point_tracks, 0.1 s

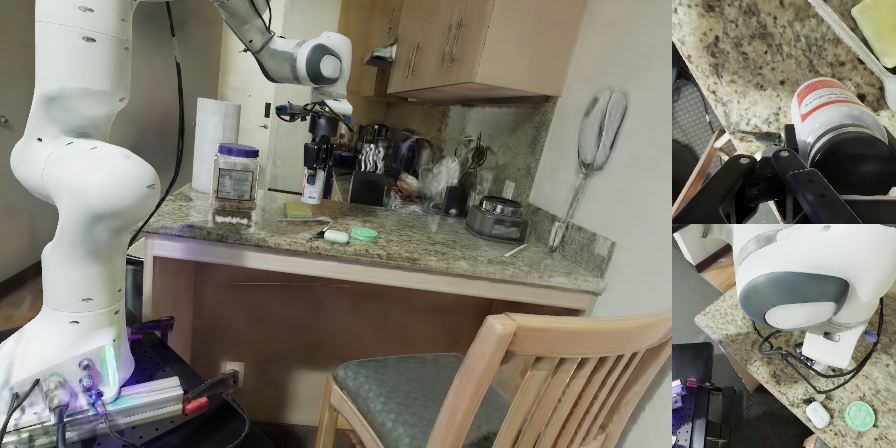R -53 -116 1063, -16 95 27, 38 -19 90, 51. Camera 319, 16 -95 -27
0: (322.8, 132.8, 1.031)
1: (309.6, 180.8, 1.031)
2: (321.3, 178.2, 1.095)

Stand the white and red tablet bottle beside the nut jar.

0: (307.5, 132.9, 1.028)
1: (298.4, 180.3, 1.047)
2: (304.2, 179.3, 1.074)
